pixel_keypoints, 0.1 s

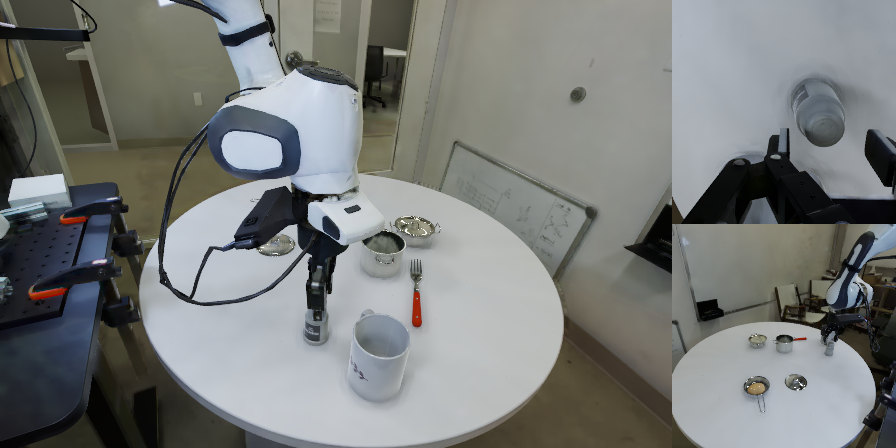R -22 126 560, -4 85 52, 14 -51 85, 58. Camera 475, 6 -86 -51

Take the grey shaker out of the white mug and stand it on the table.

R486471436476610413489544469
